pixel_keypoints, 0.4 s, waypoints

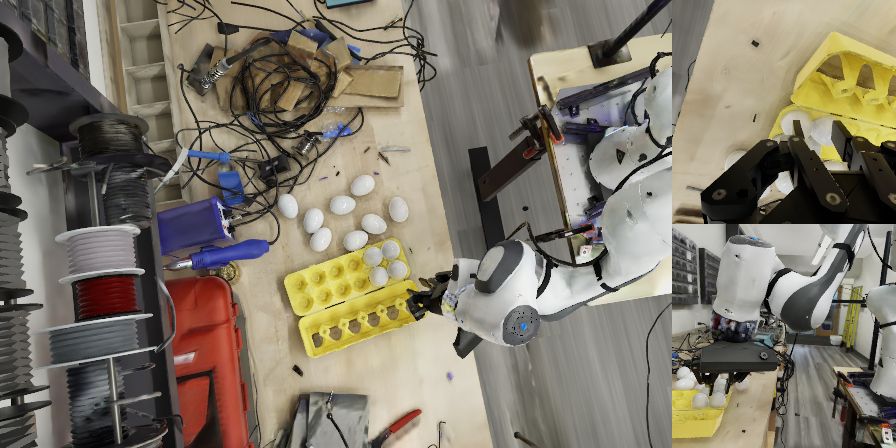R 182 143 1150, -34 -6 94, -76 61 -23, 34. Camera 1263, 0 -16 -99

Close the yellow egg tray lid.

R621644510604608509580617505
